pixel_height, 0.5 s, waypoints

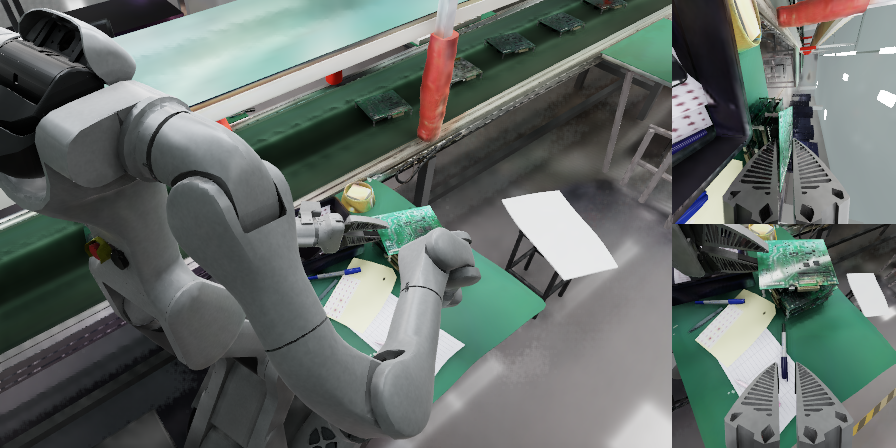R 201 959 645, 2 94 35, 99 -6 13, 30. L 117 944 867, 95 21 22, 20 -98 7, 25. Camera 1046, 0 73 69, 100 0 0

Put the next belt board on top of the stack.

R424307086500500500501 L374232100501501500502
